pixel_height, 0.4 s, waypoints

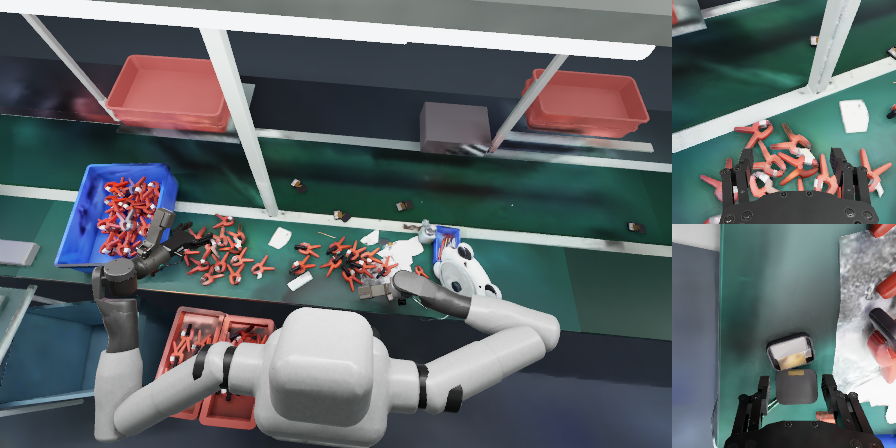R 239 1101 225, 14 98 14, -14 -12 98, 49. L -406 912 376, 39 58 72, 88 -1 -47, 72. Camera 1130, 2 92 40, 100 -2 0

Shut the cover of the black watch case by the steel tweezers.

R404291031499499503501
